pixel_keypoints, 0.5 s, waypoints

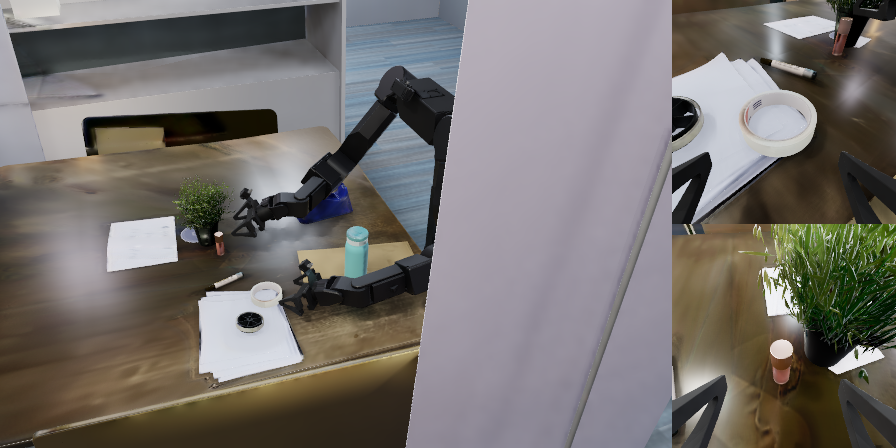R -326 4 1973, -90 39 20, -7 -57 82, 87. L -136 201 1787, -88 9 47, 36 -52 77, 99. Camera 1228, 0 -83 -56

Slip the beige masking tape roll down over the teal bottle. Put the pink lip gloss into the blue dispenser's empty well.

R416495507383526515385507500 L466601522443585522424623520
